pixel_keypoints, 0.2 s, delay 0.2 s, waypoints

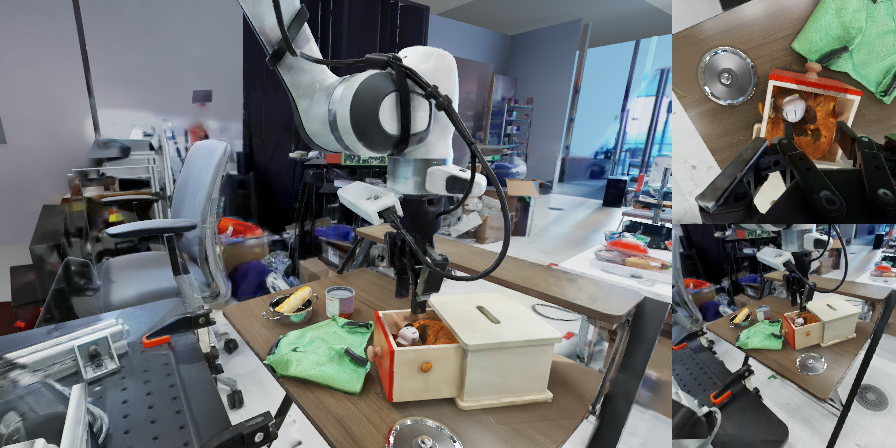R 113 115 523, -1 97 26, -29 -25 92, 44. Camera 387, 0 -97 -24

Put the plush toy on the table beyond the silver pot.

R582508488596635492561609482
